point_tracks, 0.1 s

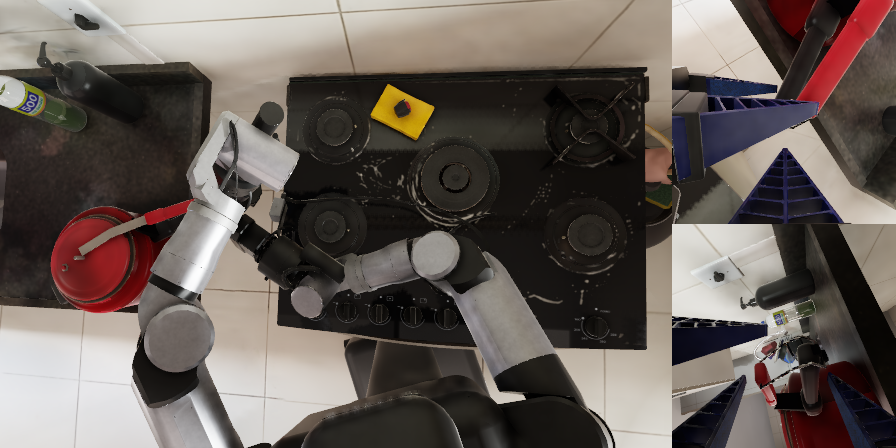R -265 -29 837, -78 -60 16, -4 30 95, 84. L -230 -73 827, -42 15 90, -77 -58 -26, 0. Camera 896, -15 -7 -99
0: (251.9, 245.2, 0.818)
1: (201.6, 201.0, 0.787)
2: (214.7, 217.9, 0.886)
10: (235.1, 173.4, 0.720)
11: (219.8, 185.7, 0.825)
12: (228.0, 191.5, 0.830)

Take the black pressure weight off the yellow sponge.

0: (254.2, 247.1, 0.816)
1: (203.9, 203.0, 0.785)
2: (216.8, 219.5, 0.884)
10: (237.5, 170.3, 0.704)
11: (222.1, 182.5, 0.809)
12: (230.4, 188.5, 0.815)
